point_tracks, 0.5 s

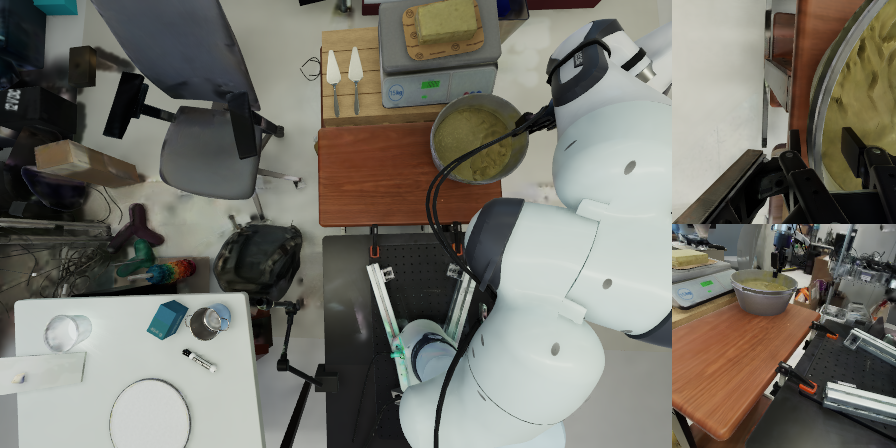R 535 -264 720, -10 11 99, -99 11 -12, 36. Camera 844, -8 -8 -99
0: (564.1, 108.6, 0.602)
1: (530.9, 131.4, 0.723)
2: (513.3, 132.7, 0.717)

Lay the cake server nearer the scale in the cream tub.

0: (585.0, 89.8, 0.536)
1: (544.7, 117.5, 0.659)
2: (525.2, 118.8, 0.652)
